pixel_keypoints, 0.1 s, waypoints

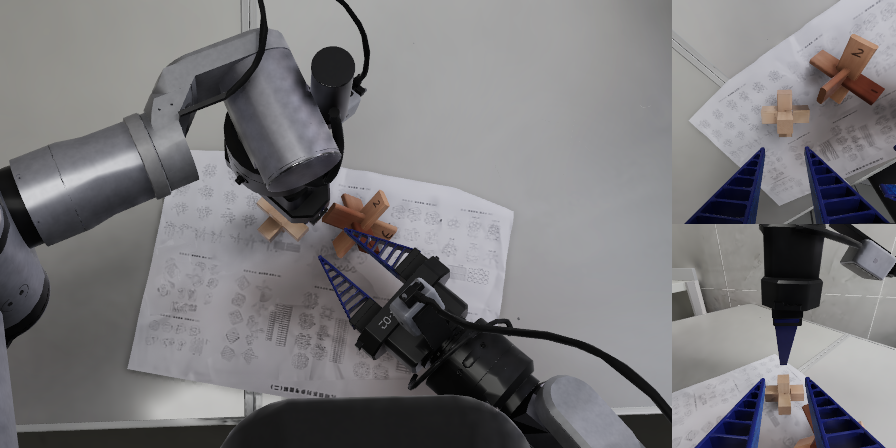R 3 26 1001, -74 -63 22, 67 -73 15, 39. L -63 -28 1034, -1 21 98, 75 65 -13, 39. Camera 1129, 0 -20 -98

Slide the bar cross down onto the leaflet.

done
